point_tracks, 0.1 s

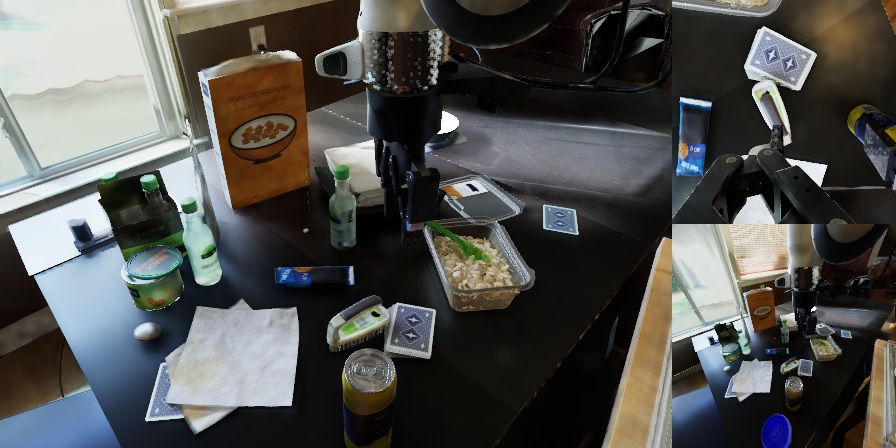R 78 0 514, 7 85 53, 19 51 -84, 59. Camera 538, -3 -80 -61
0: (403.2, 126.0, 0.451)
1: (391.9, 208.1, 0.548)
2: (413.5, 242.2, 0.481)

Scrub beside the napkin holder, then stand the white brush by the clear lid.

0: (381.7, 158.9, 0.472)
1: (365.8, 230.6, 0.570)
2: (393.6, 265.8, 0.509)
